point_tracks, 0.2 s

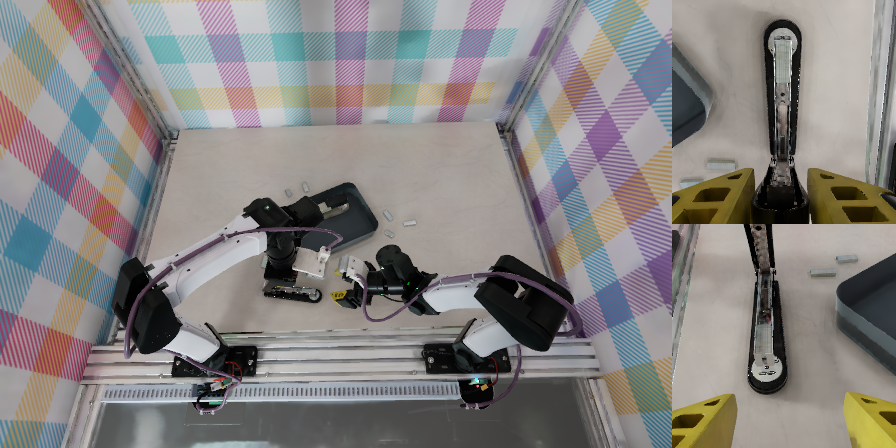R 3 150 932, -88 9 47, 18 -85 49, 54. L -113 116 874, 2 51 86, -11 86 -50, 27. Camera 951, -1 -50 -87
0: (382.0, 283.0, 0.876)
1: (334.6, 297.7, 0.914)
2: (339.7, 270.4, 0.950)
10: (280.9, 250.7, 0.770)
11: (286.4, 282.6, 0.862)
12: (290.0, 264.3, 0.885)

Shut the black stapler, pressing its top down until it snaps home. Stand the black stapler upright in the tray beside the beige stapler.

0: (402.0, 269.9, 0.866)
1: (352.3, 277.8, 0.913)
2: (361.8, 252.0, 0.948)
10: (286.0, 252.3, 0.772)
11: (290.5, 282.8, 0.865)
12: (293.5, 266.6, 0.886)
